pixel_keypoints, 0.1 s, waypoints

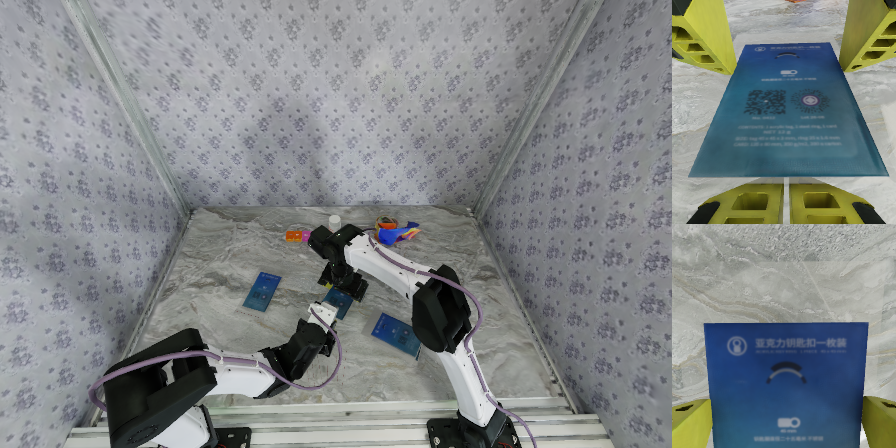R 20 194 822, 3 63 78, 89 33 -30, 75. L -20 259 779, 40 -28 88, 89 35 -29, 0. Camera 811, 1 -68 -73

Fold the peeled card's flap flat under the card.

R510559494497583492524600496 L464687483490651488480642492
